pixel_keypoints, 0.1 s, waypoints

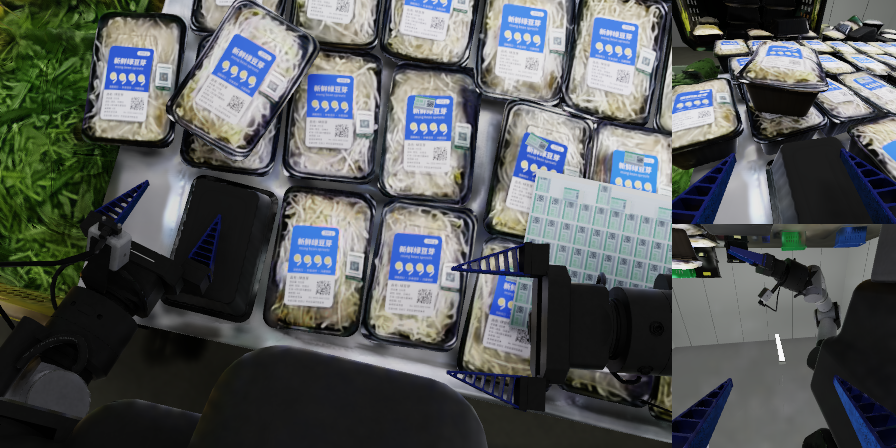R 123 98 844, -100 -7 1, -7 98 -17, 103. L -192 -24 1030, 45 -79 42, 89 42 -18, 103. Camera 1122, 0 -17 -98

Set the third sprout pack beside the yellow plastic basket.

R739656500624551500618739500 L292572506391490506303423504
